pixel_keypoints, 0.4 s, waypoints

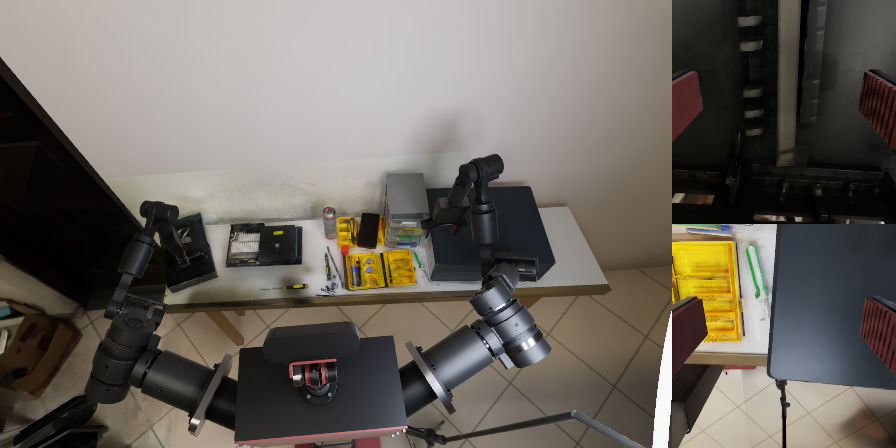R 366 39 1319, 2 49 87, 100 -8 2, 86. L -597 146 1499, 3 54 84, 45 75 -49, 86. Camera 1353, -3 -54 -84

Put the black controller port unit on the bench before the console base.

R610491500587518500617514500 L342532500356563506351543493
